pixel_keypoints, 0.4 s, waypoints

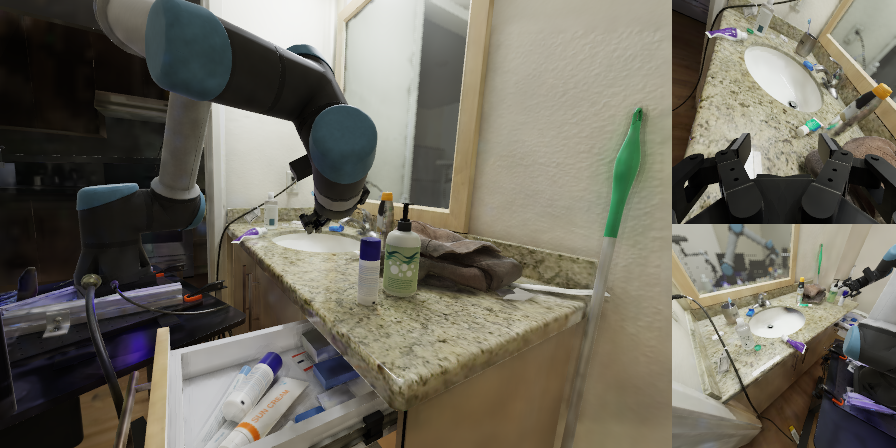R -6 -10 581, -5 29 96, 86 -48 19, 67. Camera 217, 4 -99 -15

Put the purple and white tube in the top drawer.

R489449913466506776481478832
